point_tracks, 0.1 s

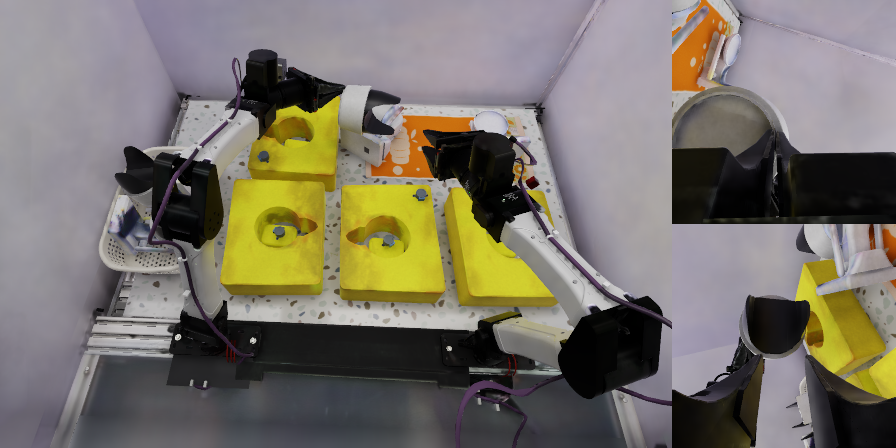R 200 -176 804, -16 -67 73, 9 72 68, 36. L 5 -311 872, 77 -40 50, 6 -73 -68, 3. Camera 893, -1 -47 -88
0: (452.0, 173.3, 0.717)
1: (431.4, 129.1, 0.785)
2: (429.3, 152.3, 0.824)
10: (295.0, 100.4, 0.812)
11: (338.6, 83.2, 0.864)
12: (338.0, 93.0, 0.880)

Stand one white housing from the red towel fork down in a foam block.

0: (434.2, 181.1, 0.743)
1: (407.4, 144.1, 0.820)
2: (411.1, 165.7, 0.855)
10: (290.5, 96.0, 0.790)
11: (331.8, 80.7, 0.854)
12: (329.6, 88.5, 0.869)
